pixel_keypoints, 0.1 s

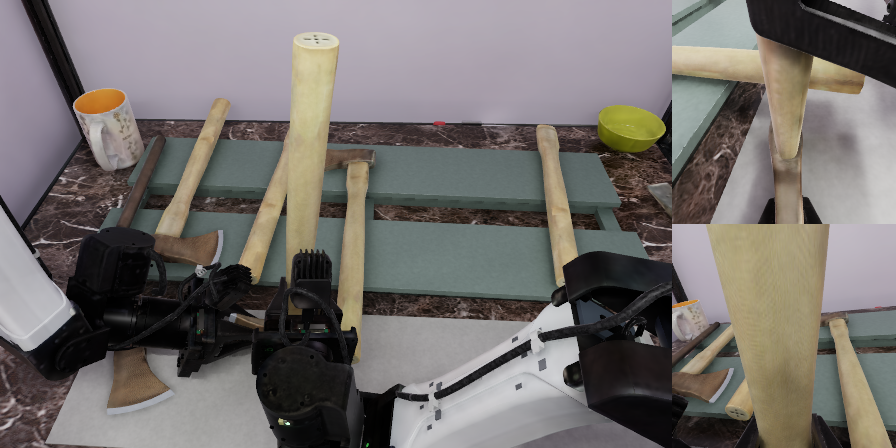R -42 73 563, -11 -68 73, 98 3 18, 31. L -98 136 622, 90 18 40, 16 71 -68, 13. Camera 562, -1 -71 -70

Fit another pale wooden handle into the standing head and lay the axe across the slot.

R470740500454596505471596495 L323647500423672507422652493
